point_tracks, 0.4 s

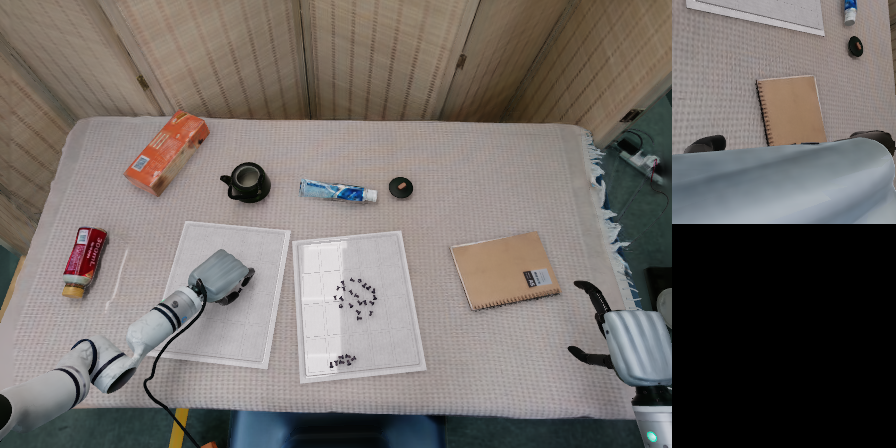R 413 161 666, -42 -11 90, 2 -99 -11, 103, tips -18 69 145, -20 159 147, -29 79 93, -42 84 75, -56 85 63. L -217 148 883, 28 53 80, 56 -77 32, 17, tips 6 98 114, 25 117 142, 24 81 82, 39 86 72, 57 83 68. Camera 875, -2 -42 -91
0: (661.1, 346.4, 0.557)
1: (575.7, 353.3, 0.673)
2: (582.2, 283.3, 0.659)
3: (-0.018, 0.069, 0.145)
4: (-0.020, 0.159, 0.147)
5: (-0.029, 0.079, 0.093)
6: (-0.042, 0.084, 0.075)
7: (-0.056, 0.085, 0.063)
10: (211.4, 265.5, 0.787)
11: (245.1, 282.8, 0.889)
12: (234.8, 296.1, 0.877)
13: (0.006, 0.098, 0.114)
14: (0.025, 0.117, 0.142)
15: (0.024, 0.081, 0.082)
16: (0.039, 0.086, 0.072)
17: (0.057, 0.083, 0.068)

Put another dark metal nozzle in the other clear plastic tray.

3: (-0.017, 0.069, 0.145)
10: (211.5, 266.6, 0.792)
11: (245.9, 282.5, 0.894)
12: (233.9, 298.2, 0.881)
13: (0.005, 0.099, 0.113)
